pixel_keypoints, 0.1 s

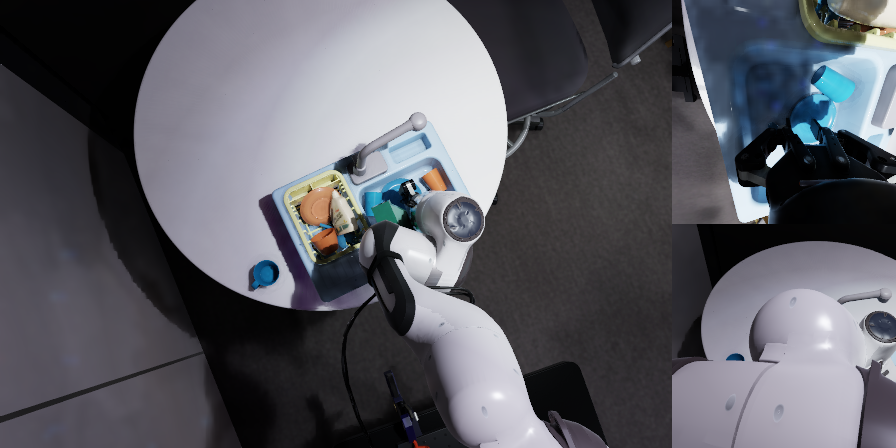R 164 -32 1111, -11 -7 99, -40 -91 -11, 41. Camera 1145, 0 -17 -99

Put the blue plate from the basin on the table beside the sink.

R589491489577498491568465488
